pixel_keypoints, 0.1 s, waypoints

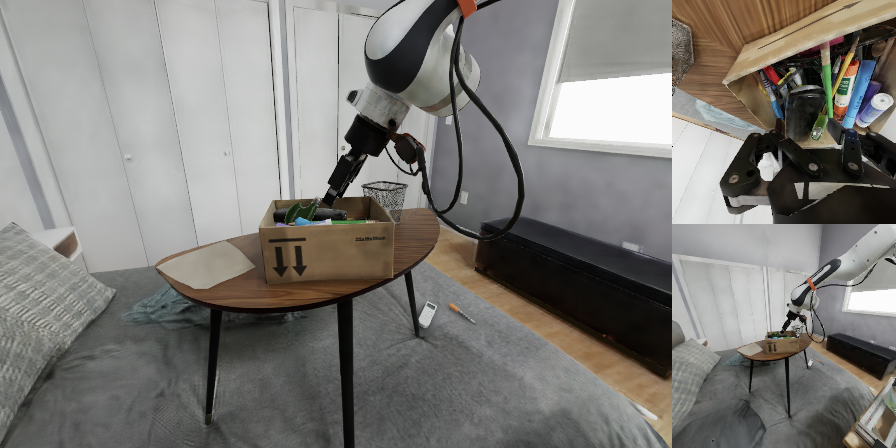R -5 -54 612, -45 79 40, -27 31 -91, 72. Camera 261, -3 -95 -31

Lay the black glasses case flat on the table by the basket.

R523396511500465504489481514
